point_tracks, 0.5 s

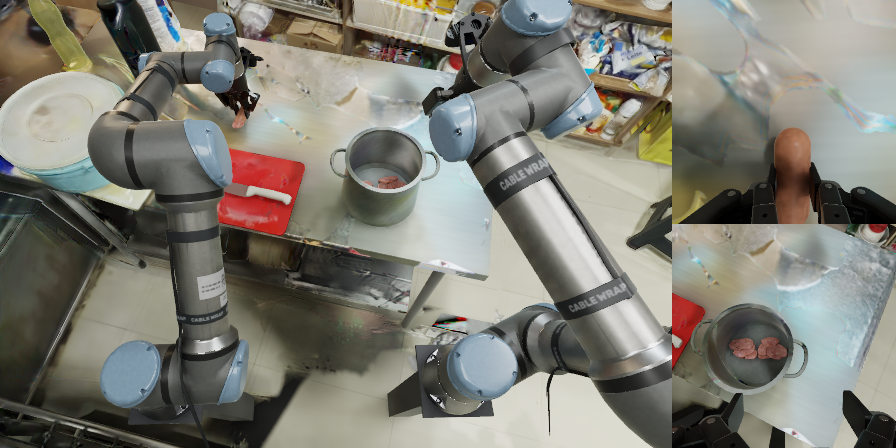R 232 -222 821, -8 17 98, 97 -20 12, 88. L -293 -346 1282, -1 47 89, 97 22 -11, 30. Camera 1022, 1 -46 -89
0: (476.8, 83.0, 0.703)
1: (426.3, 118.1, 0.814)
2: (476.7, 109.0, 0.827)
10: (234.4, 84.1, 1.176)
11: (250.0, 115.0, 1.280)
12: (235.0, 111.9, 1.285)

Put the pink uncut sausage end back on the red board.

0: (476.9, 83.0, 0.703)
1: (426.4, 118.1, 0.814)
2: (476.7, 109.0, 0.827)
10: (231.7, 92.7, 1.153)
11: (246.3, 123.0, 1.258)
12: (234.0, 120.5, 1.262)
